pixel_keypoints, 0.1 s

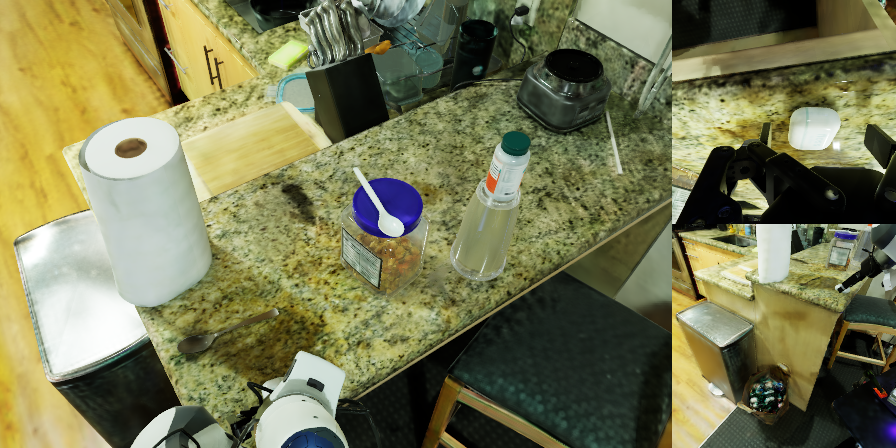R -88 267 830, -20 12 97, -93 28 -23, 88. Camera 825, 0 -64 -77

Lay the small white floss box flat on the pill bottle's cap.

R451789502476744502408781502
